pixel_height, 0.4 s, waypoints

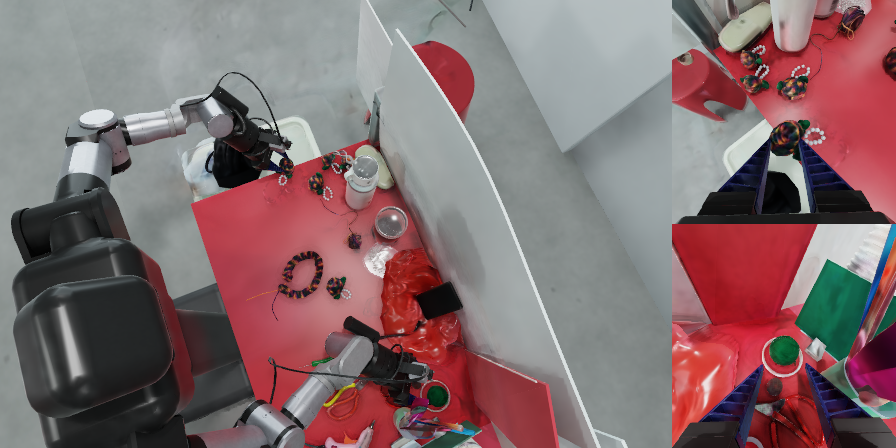R 240 1230 -177, 77 49 -39, -28 -29 -91, 62. L -157 1227 470, 59 79 -17, -28 0 -96, 41. Camera 1284, 0 97 22, 100 0 0

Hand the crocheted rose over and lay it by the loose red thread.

R402364087506467504501 L302196082500501500495
